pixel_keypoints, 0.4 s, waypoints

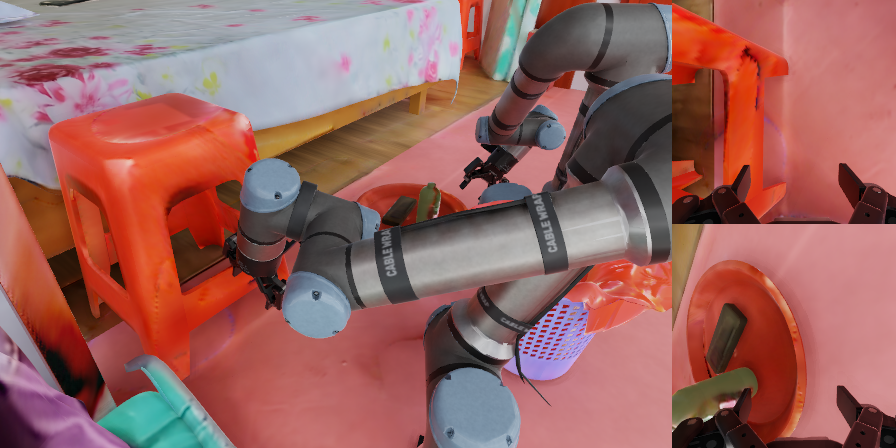R 423 -93 1370, -58 72 38, 80 42 43, 87. L -155 123 816, -22 58 79, 72 64 -27, 87. Camera 761, 0 -83 -56

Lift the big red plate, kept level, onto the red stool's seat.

R655421504622458512634470496 L424549500437625501401570499
